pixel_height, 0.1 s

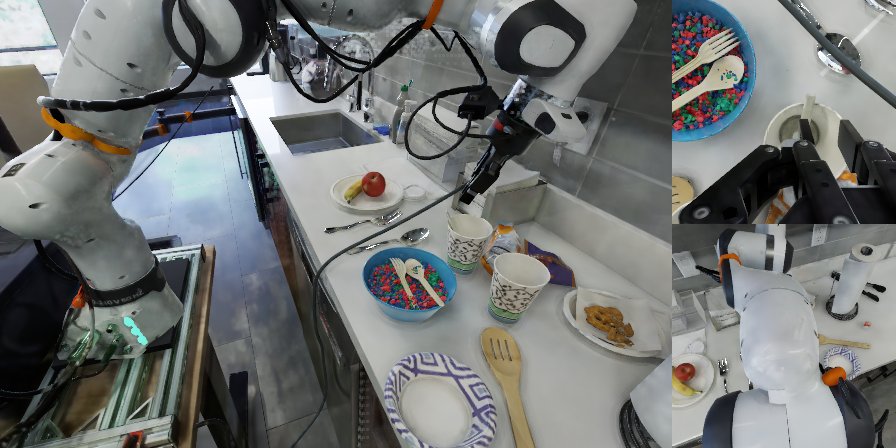R 251 323 568, -31 94 15, 43 0 90, 26. Camera 506, -2 56 83, 100 3 0

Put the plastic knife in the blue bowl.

R461201166500500500501
